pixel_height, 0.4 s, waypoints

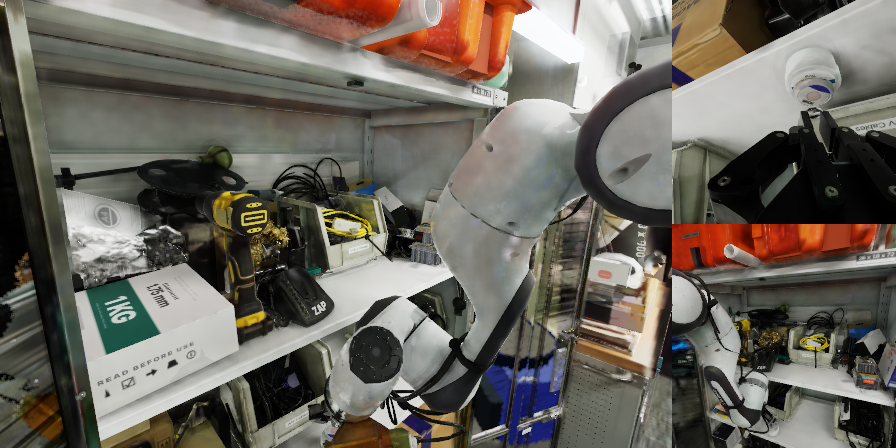R 7 522 566, -12 82 56, -98 0 -21, 15. Camera 603, 0 21 98, 100 -1 0

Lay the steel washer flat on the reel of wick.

R334419066500500500497
